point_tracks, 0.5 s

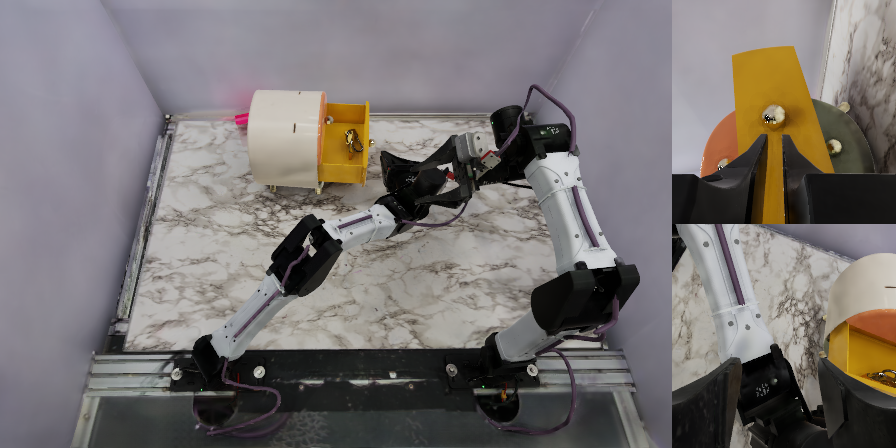R 157 -75 767, -98 15 12, -13 -98 16, 59. L 129 -170 1037, -9 -76 64, -4 65 76, 11. Camera 962, 0 -49 -87
0: (484.8, 173.8, 0.753)
1: (422.8, 204.4, 0.761)
2: (416.1, 164.1, 0.773)
10: (395.2, 190.6, 0.960)
11: (386.0, 161.7, 1.049)
12: (387.7, 152.2, 1.025)

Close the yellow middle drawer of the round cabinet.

0: (484.8, 173.7, 0.753)
1: (422.7, 204.4, 0.761)
2: (416.0, 164.0, 0.773)
10: (377.6, 185.0, 0.952)
11: (368.2, 156.4, 1.041)
12: (369.2, 147.1, 1.018)
